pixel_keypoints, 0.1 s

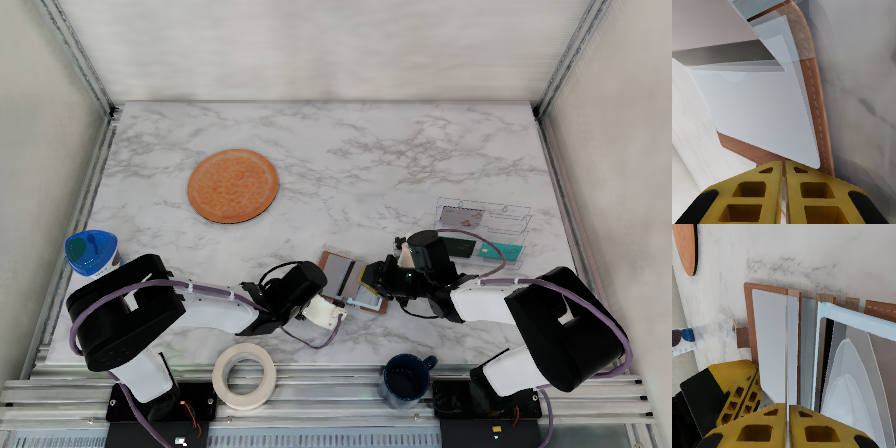R 56 116 985, -76 3 65, 54 58 61, 1. L -46 124 1007, 31 -15 94, -46 84 29, 0. Camera 944, 1 -51 -86

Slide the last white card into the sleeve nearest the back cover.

R579587505526581501529586498 L454620506473604506478593507
